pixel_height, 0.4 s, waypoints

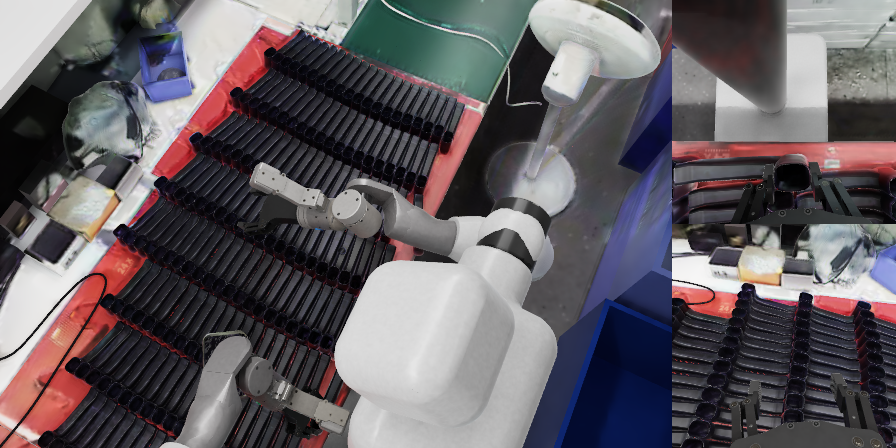R -167 1169 557, -80 52 29, 30 -8 95, 66. L -35 1273 171, 44 88 -19, -40 1 -92, 33. Camera 1379, 0 91 41, 100 0 0

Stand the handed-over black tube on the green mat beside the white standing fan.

R260234199520493509485 L294392176504455499467
